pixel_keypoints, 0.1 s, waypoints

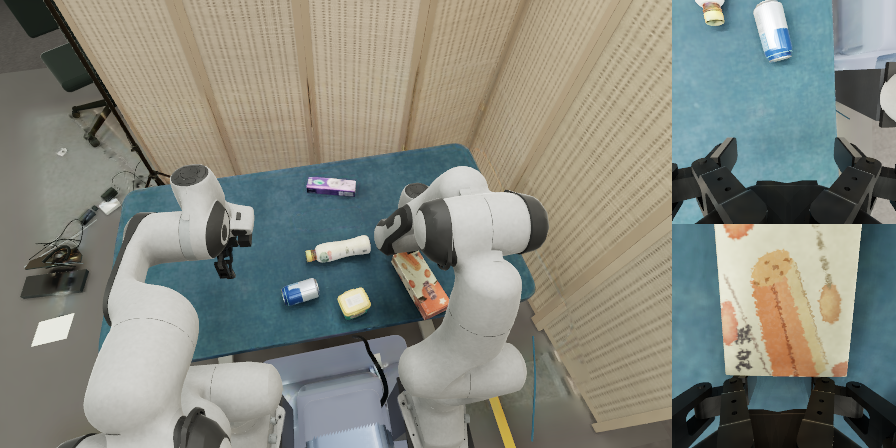R 230 89 1314, 3 55 84, -92 35 -20, 43. L -265 92 990, 2 56 82, 6 82 -57, 85. Camera 1176, -2 -55 -83

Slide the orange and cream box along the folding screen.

R578525478583547481564558478
